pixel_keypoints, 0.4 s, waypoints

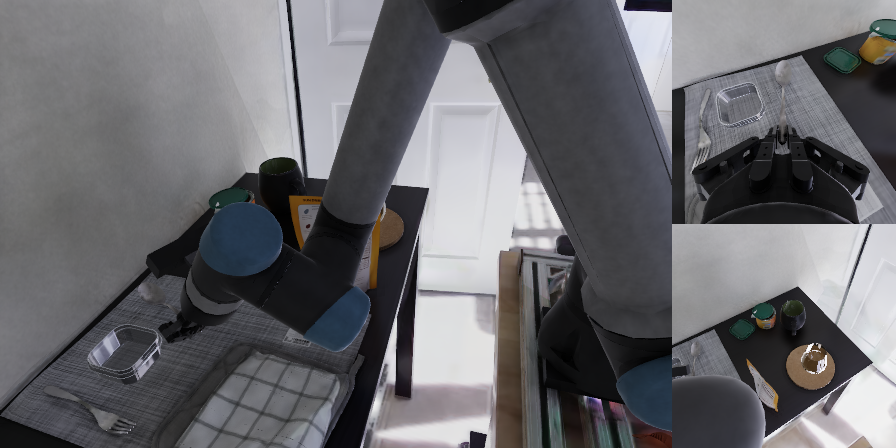R -211 152 679, -41 48 77, 65 -44 62, 13. Camera 536, -6 -84 -54

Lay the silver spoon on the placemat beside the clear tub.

R372622527351668529363657517
